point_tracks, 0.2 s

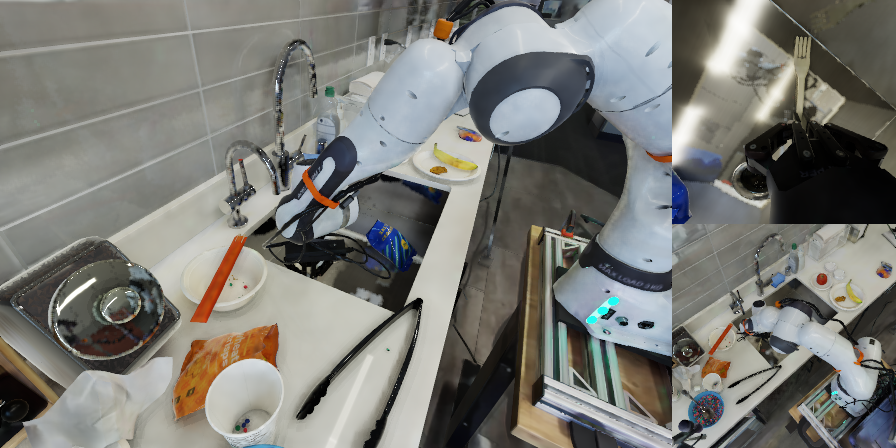R -75 161 884, -5 87 49, -99 2 -14, 11. Camera 677, 6 -80 -60
0: (308.9, 246.3, 0.825)
1: (314.2, 283.0, 0.886)
2: (302.8, 283.5, 0.882)

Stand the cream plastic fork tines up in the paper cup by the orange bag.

0: (309.9, 244.8, 0.826)
1: (313.4, 281.5, 0.887)
2: (305.7, 282.0, 0.884)
